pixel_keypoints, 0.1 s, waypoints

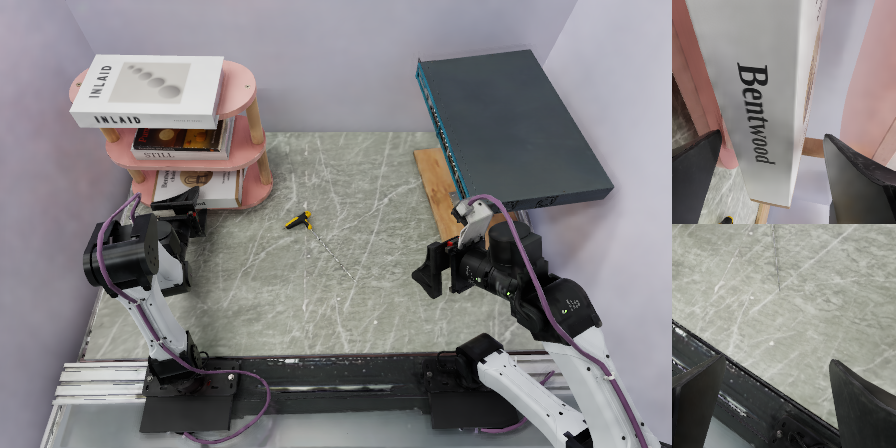R 184 79 768, -53 -25 81, 84 -30 46, 78. L -357 -57 1045, -10 -75 65, 0 -65 -76, 79. Camera 966, 2 -52 -85

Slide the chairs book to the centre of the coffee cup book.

R649597500578575501614550499 L353530488354452481365493490
